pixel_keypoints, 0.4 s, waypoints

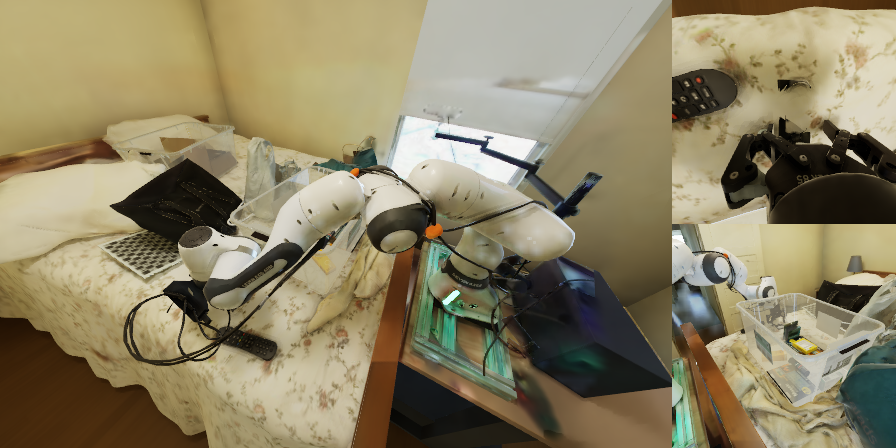R -392 271 694, -20 71 68, -83 -49 27, 86. Camera 679, 7 -78 -63

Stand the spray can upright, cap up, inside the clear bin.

R380589497398628499379604496
